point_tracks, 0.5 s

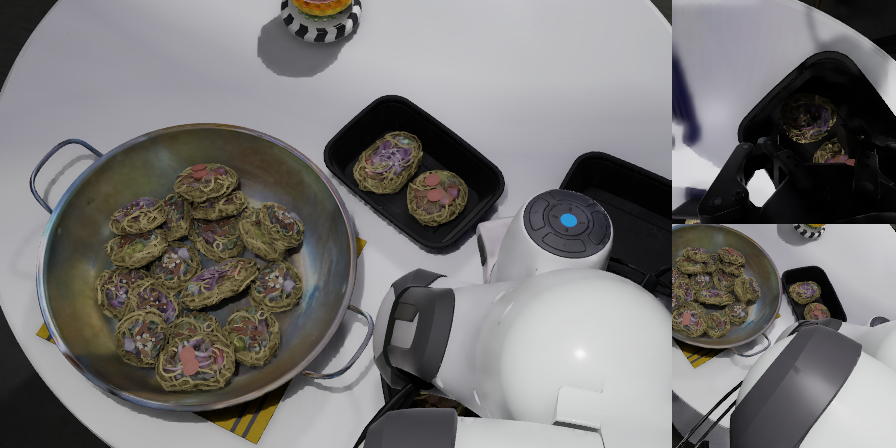R 180 158 1132, 0 47 88, -58 72 -38, 71. Camera 1105, 0 -47 -88
0: (520.9, 328.8, 1.026)
1: (525.6, 338.8, 1.149)
2: (481.6, 404.8, 1.115)

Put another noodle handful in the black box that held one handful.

0: (526.5, 289.4, 0.958)
1: (535.6, 309.3, 1.080)
2: (478.5, 370.4, 1.048)
